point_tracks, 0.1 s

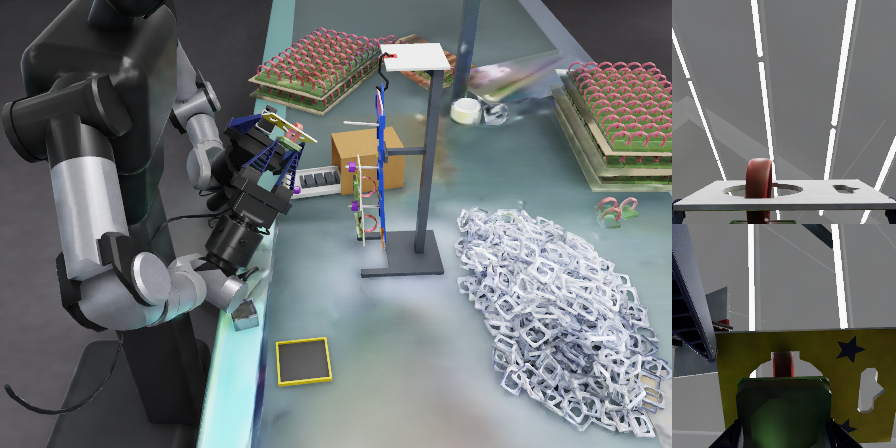R -94 -140 1101, 47 -88 7, -79 -46 -42, 40. L -104 -178 1127, 58 -31 -75, -78 -46 -42, 97. Camera 962, -1 -78 -63
0: (254.4, 205.5, 1.093)
1: (298.5, 157.1, 1.113)
2: (272.2, 140.8, 1.089)
10: (251.4, 155.8, 1.217)
11: (255.6, 114.4, 1.103)
12: (306.1, 146.6, 1.152)

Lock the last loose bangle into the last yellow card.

0: (257.7, 199.0, 1.093)
1: (298.9, 148.9, 1.111)
2: (278.2, 136.0, 1.092)
10: (251.4, 155.9, 1.217)
11: (258.1, 116.0, 1.105)
12: (303.9, 145.3, 1.150)
